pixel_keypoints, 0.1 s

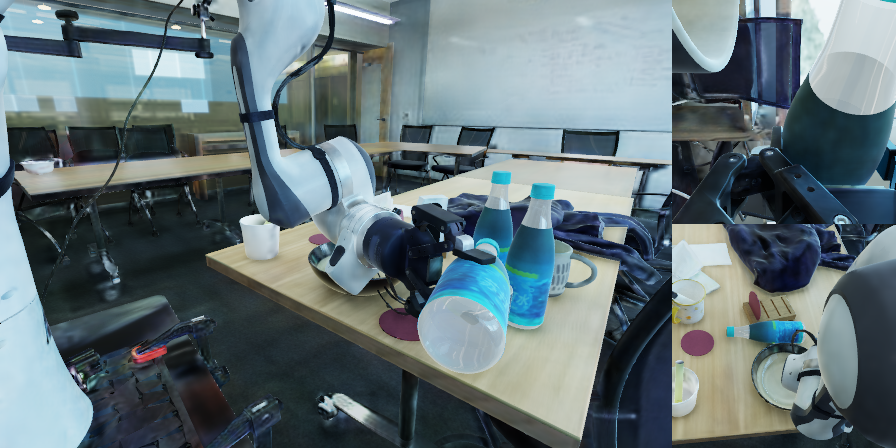R 145 69 350, 47 27 -84, 1 -95 -30, 66. Camera 325, 0 -95 -30

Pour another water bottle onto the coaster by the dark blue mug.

R565524522631614520635557542
